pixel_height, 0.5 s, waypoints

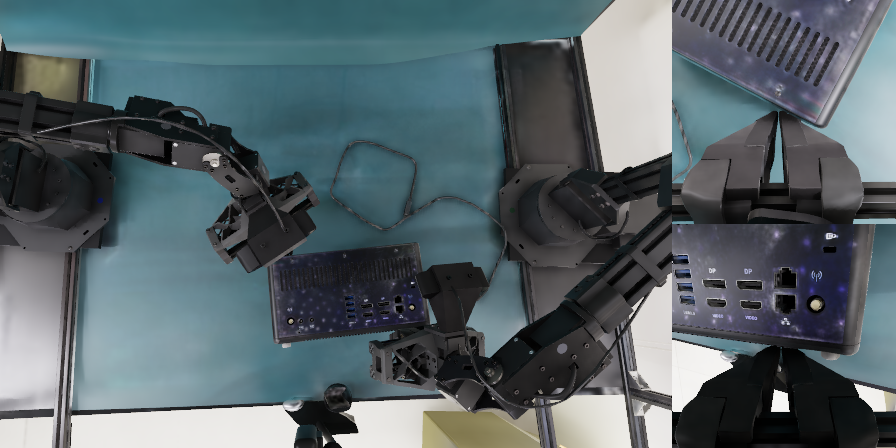R 115 621 -55, -34 93 15, 94 33 10, 0. L -47 633 75, 32 84 -45, -83 2 -56, 0. Camera 815, 4 98 18, 100 -4 0

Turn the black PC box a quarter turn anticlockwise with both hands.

R409316192507471497500 L274272174500483502500
